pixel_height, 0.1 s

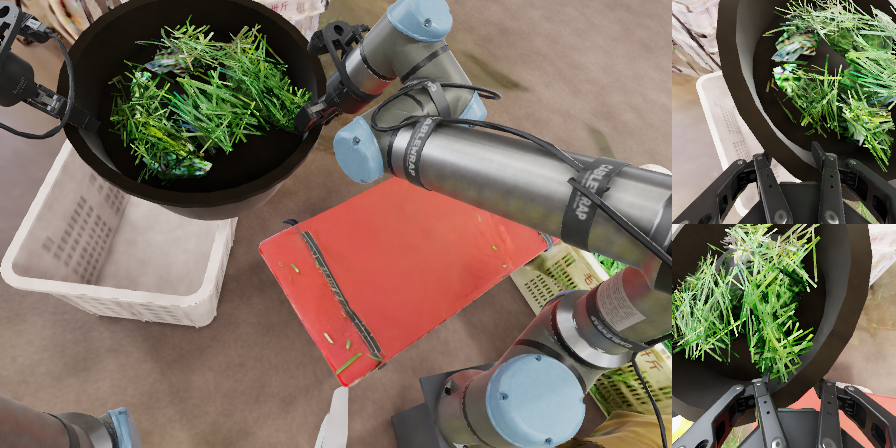R 28 594 552, -41 89 20, 73 19 66, 61. L -369 586 511, 36 89 28, 84 -19 -50, 62. Camera 857, 10 86 50, 99 -12 0

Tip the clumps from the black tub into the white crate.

R305120263504499500461 L074116269504500500460
